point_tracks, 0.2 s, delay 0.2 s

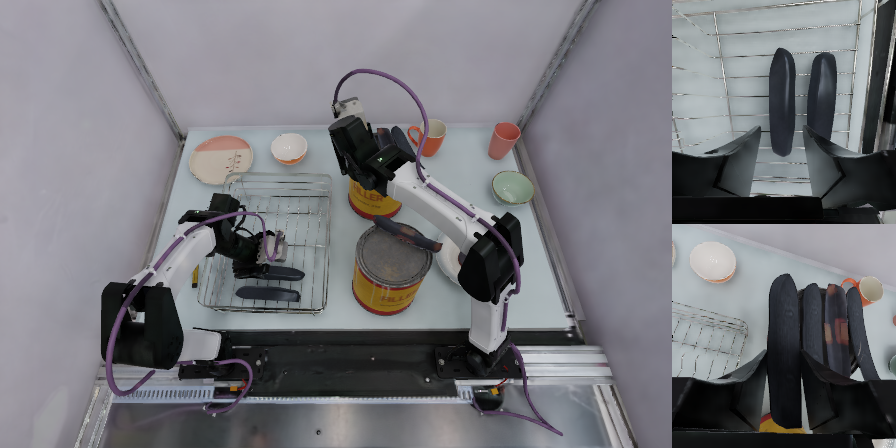R 50 -166 906, -5 -47 88, 96 -27 -8, 38. L -182 104 943, 59 38 71, -6 90 -43, 51. Camera 953, -2 -52 -86
0: (362.4, 172.6, 0.800)
1: (345.2, 158.9, 0.908)
2: (368.2, 152.2, 0.904)
10: (225.7, 249.5, 0.858)
11: (261.8, 278.9, 0.928)
12: (265.9, 252.3, 0.959)

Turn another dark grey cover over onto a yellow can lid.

0: (365.1, 169.5, 0.829)
1: (350.7, 155.9, 0.937)
2: (367.9, 151.0, 0.933)
10: (225.9, 253.6, 0.882)
11: (261.0, 282.1, 0.952)
12: (265.1, 255.8, 0.983)
